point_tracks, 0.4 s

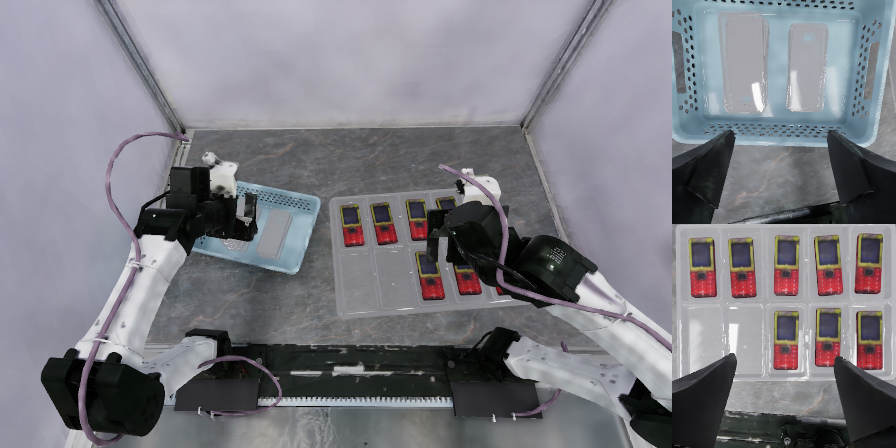R 234 29 683, -1 -36 93, 100 -6 -1, 89. L -232 2 790, 18 -15 97, 98 16 -15, 89. Camera 857, -3 -50 -87
0: (476.9, 267.0, 0.571)
1: (426.1, 239.9, 0.683)
2: (480.7, 236.9, 0.682)
10: (207.0, 234.2, 0.673)
11: (257.6, 228.6, 0.781)
12: (213.6, 221.1, 0.798)

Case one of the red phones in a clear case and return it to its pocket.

0: (478.0, 267.2, 0.568)
1: (427.2, 239.3, 0.681)
2: (482.0, 236.8, 0.679)
10: (206.9, 229.6, 0.670)
11: (257.4, 226.0, 0.779)
12: (213.4, 216.6, 0.794)
